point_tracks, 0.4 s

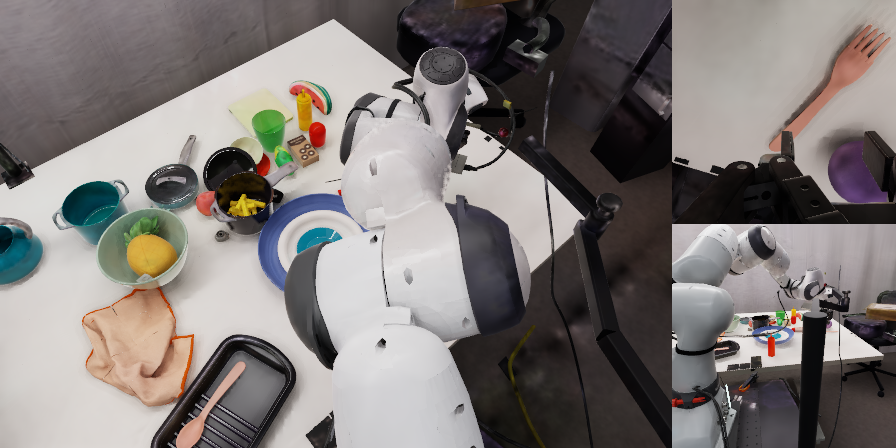R 208 -172 1042, 15 19 97, -93 -29 20, 49. Camera 857, -1 -55 -83
0: (434.9, 122.9, 0.926)
1: (447.8, 148.9, 1.035)
2: (416.6, 140.6, 1.049)

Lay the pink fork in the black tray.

0: (434.0, 119.8, 0.929)
1: (447.1, 146.1, 1.038)
2: (416.1, 137.7, 1.052)
